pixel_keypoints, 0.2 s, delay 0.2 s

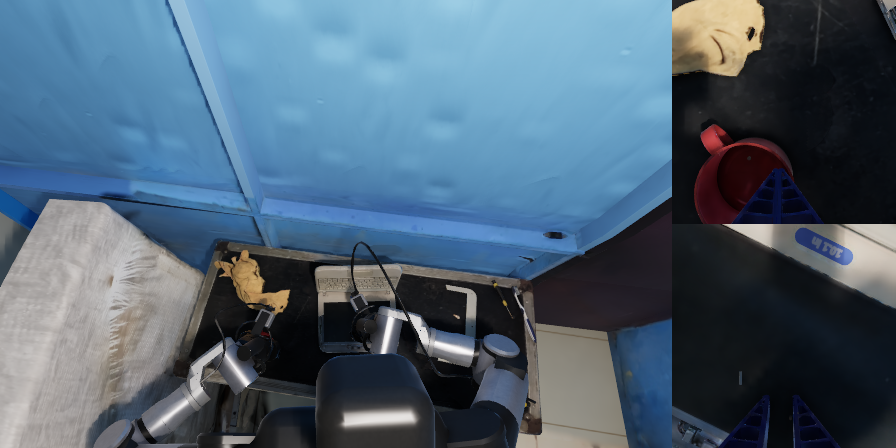R 92 329 1252, -17 15 97, 88 -42 22, 17. L -204 355 1191, 17 5 98, 93 32 -17, 2. Camera 1299, 0 -47 -88

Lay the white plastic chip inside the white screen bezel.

R531660500518656501526651499 L414689500430674501426672499
